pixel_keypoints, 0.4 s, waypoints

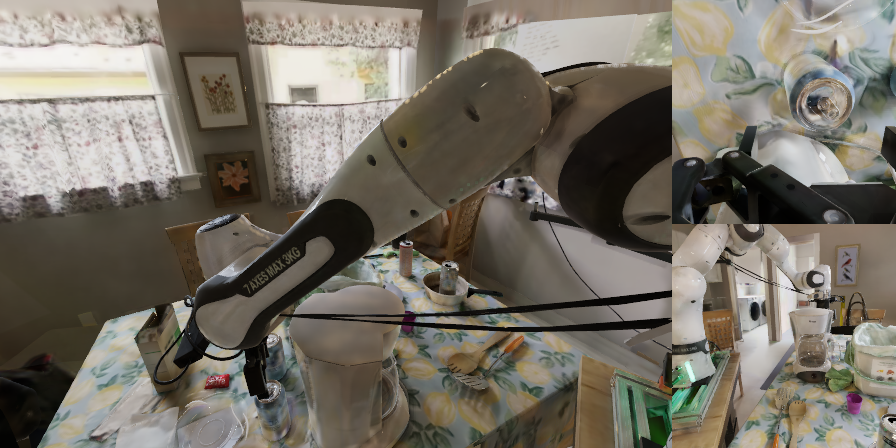R -146 310 555, 10 91 40, -23 -37 90, 88. Camera 663, -7 -93 -36

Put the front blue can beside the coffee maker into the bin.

R415654535420755534433691523
